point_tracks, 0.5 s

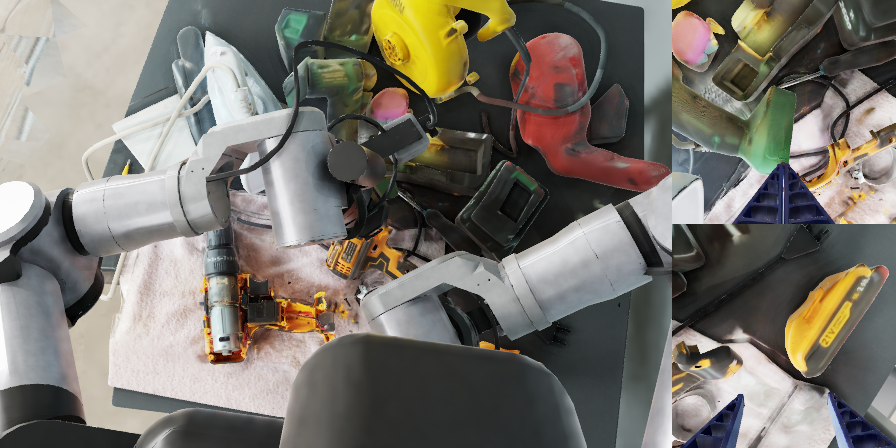R 146 153 1019, 32 11 94, 43 87 -25, 58. L 32 -38 1024, 27 0 96, 53 83 -15, 3. Camera 1145, 0 -18 -98
0: (436.3, 352.3, 0.906)
1: (441.6, 320.5, 1.028)
2: (471.1, 378.3, 1.009)
10: (335.5, 189.9, 0.909)
11: (367.4, 201.2, 1.023)
12: (357.3, 185.5, 1.026)

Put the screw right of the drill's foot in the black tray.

0: (423.8, 348.0, 0.907)
1: (414.4, 317.7, 1.032)
2: (456.1, 368.5, 1.015)
10: (377.1, 166.2, 0.920)
11: (406.5, 173.9, 1.033)
12: (396.6, 161.3, 1.036)
